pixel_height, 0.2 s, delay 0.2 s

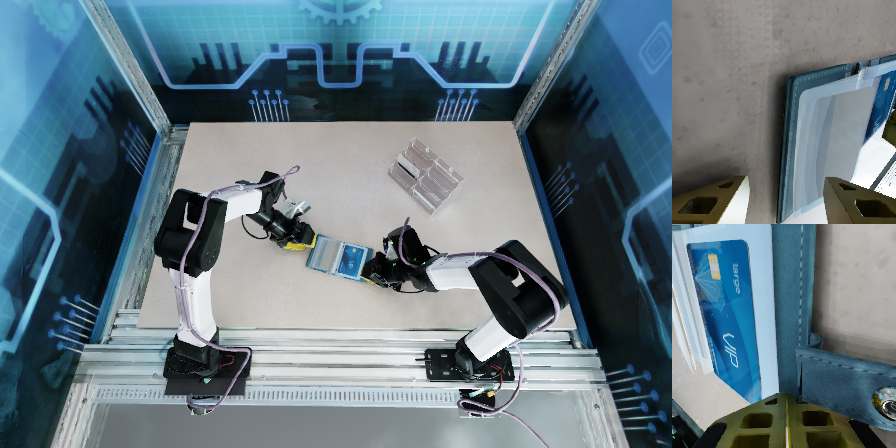R 66 941 382, -66 72 19, 70 69 -19, 0. L -91 929 465, 64 74 -20, 72 -67 -19, 39. Camera 953, -1 87 50, 100 1 0

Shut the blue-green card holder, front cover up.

R365277010498500498500 L309246023504500509501
